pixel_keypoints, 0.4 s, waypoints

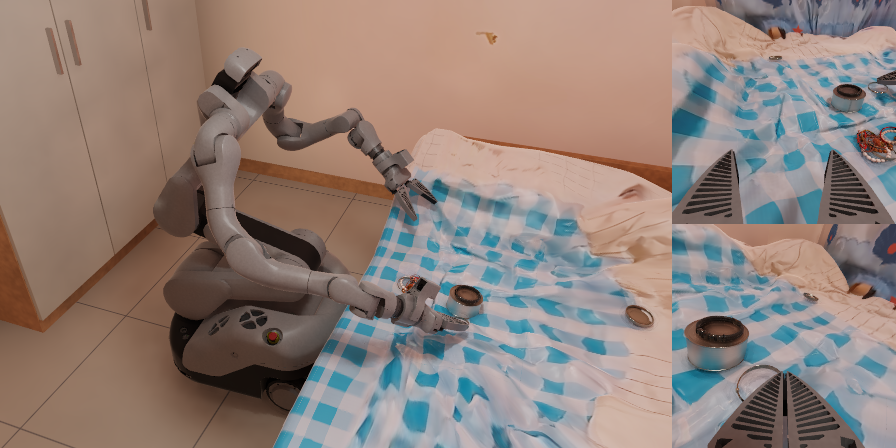R 354 284 1712, 82 28 50, 41 31 -86, 1. L 300 -50 2081, 63 77 -6, -61 45 -66, 119. Base. Camera 1274, 0 -83 -56

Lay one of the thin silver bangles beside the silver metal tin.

R597641492627652492629655496 L565438500577492500598465500 B500500500
